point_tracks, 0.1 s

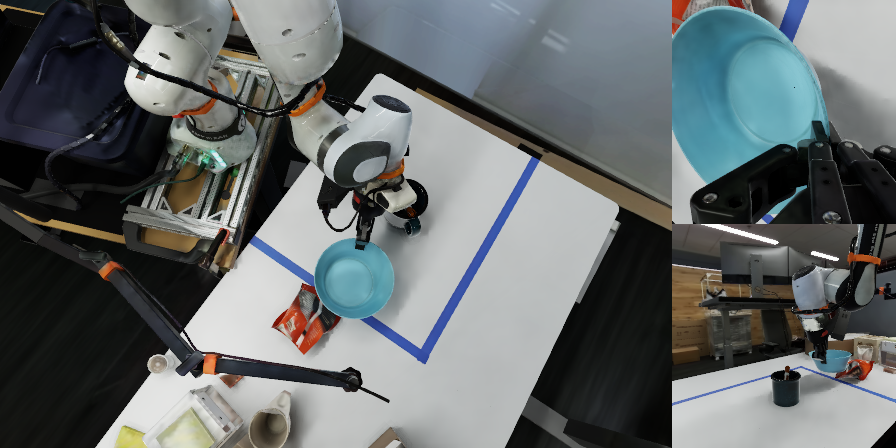R 55 45 905, -11 72 68, 16 -67 73, 4. Camera 997, 0 -29 -96
0: (369.5, 203.9, 0.823)
1: (359.9, 247.7, 0.897)
2: (361.1, 240.2, 0.914)

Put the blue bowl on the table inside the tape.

0: (366.4, 177.4, 0.863)
1: (361.3, 221.0, 0.939)
2: (361.5, 215.2, 0.954)
